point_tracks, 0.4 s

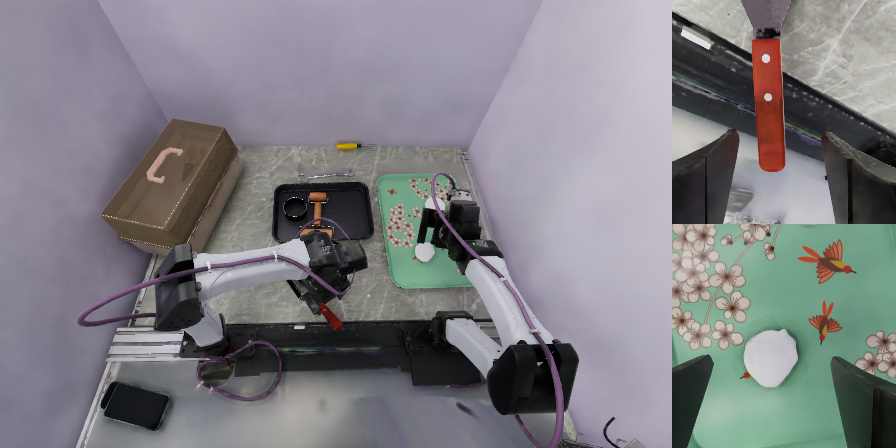R 301 30 849, 8 -27 96, 99 13 -5, 90. L -23 202 741, -5 46 89, 79 -52 32, 59. Camera 862, 2 -50 -86
0: (449.3, 248.1, 0.734)
1: (418.7, 231.6, 0.852)
2: (456.0, 236.3, 0.846)
10: (328.7, 289.9, 0.635)
11: (339.4, 292.6, 0.754)
12: (314.8, 311.1, 0.729)

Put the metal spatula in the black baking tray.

0: (449.0, 248.2, 0.738)
1: (418.9, 230.8, 0.856)
2: (456.4, 236.3, 0.850)
10: (327.4, 289.7, 0.633)
11: (336.8, 292.0, 0.753)
12: (312.2, 310.8, 0.726)
